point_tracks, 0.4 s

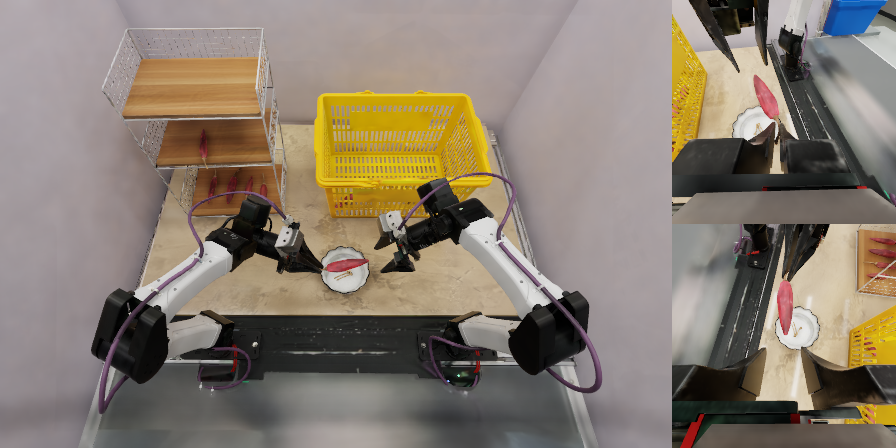R 109 81 836, -84 39 36, -20 -86 47, 58. L -44 103 836, 94 32 6, -25 83 -50, 7. Camera 957, 1 -48 -88
0: (428.7, 238.7, 0.792)
1: (385.8, 272.9, 0.818)
2: (377.3, 243.2, 0.854)
10: (269.6, 251.1, 0.829)
11: (316.1, 272.1, 0.829)
12: (319.2, 262.1, 0.843)

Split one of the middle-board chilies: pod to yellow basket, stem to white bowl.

0: (427.2, 239.1, 0.799)
1: (385.1, 273.4, 0.824)
2: (376.5, 243.8, 0.862)
10: (270.4, 249.8, 0.826)
11: (316.9, 271.0, 0.825)
12: (320.0, 261.3, 0.837)
